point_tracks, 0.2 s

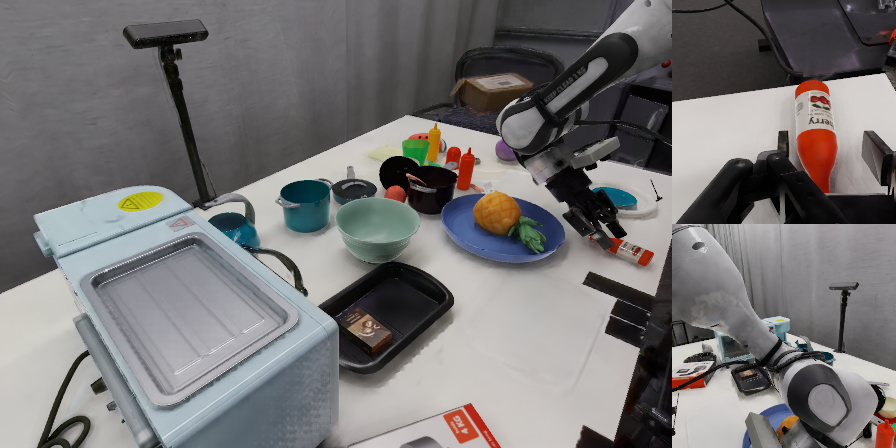R 562 30 800, 52 82 -25, -78 34 -52, 58. Camera 498, -1 -84 -54
0: (574.5, 191.5, 0.830)
1: (622.1, 232.1, 0.820)
2: (606.1, 245.9, 0.780)

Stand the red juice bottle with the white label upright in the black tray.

0: (580.3, 196.2, 0.827)
1: (627.1, 237.0, 0.820)
2: (611.8, 251.5, 0.780)
